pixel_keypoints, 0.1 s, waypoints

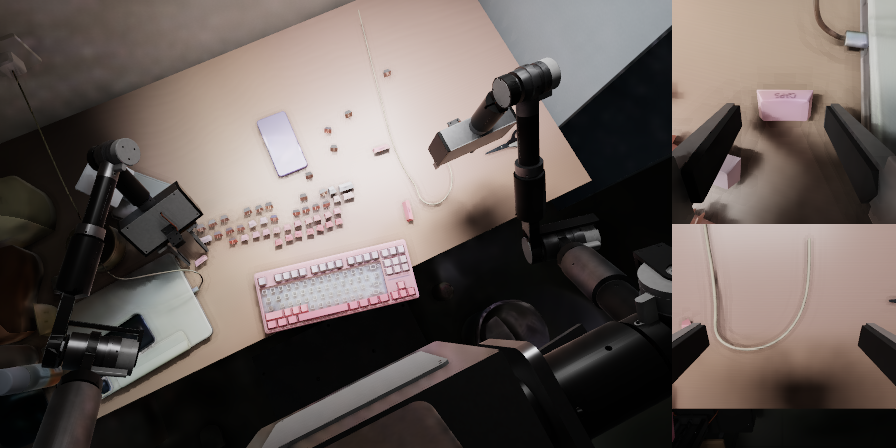R 264 -150 983, -1 20 98, 91 -41 10, 82. L -328 70 1028, 41 67 62, -78 61 -14, 44. Camera 1042, 0 -23 -97

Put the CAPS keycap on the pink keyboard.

R635368499598413500639386499 L329498506353560506372538505
